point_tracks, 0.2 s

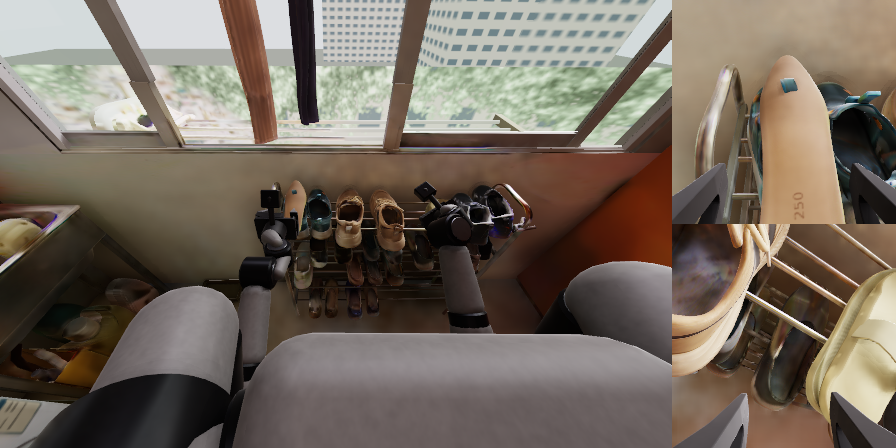R 289 -9 666, 1 6 100, 83 -55 2, 41. L -155 -35 629, 0 -54 84, 100 1 1, 61. Base. Camera 621, 1 -69 -72
0: (449.5, 217.6, 0.546)
1: (421.4, 226.5, 0.665)
2: (437.7, 215.5, 0.667)
10: (273.0, 236.4, 0.529)
11: (296.8, 212.2, 0.630)
12: (269.2, 212.0, 0.629)
base: (0.000, 0.000, 0.000)

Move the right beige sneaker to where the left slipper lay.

0: (433.3, 210.0, 0.557)
1: (405.9, 221.5, 0.673)
2: (423.4, 213.6, 0.678)
10: (273.0, 236.4, 0.529)
11: (296.8, 212.3, 0.630)
12: (269.2, 212.0, 0.629)
base: (0.000, 0.000, 0.001)
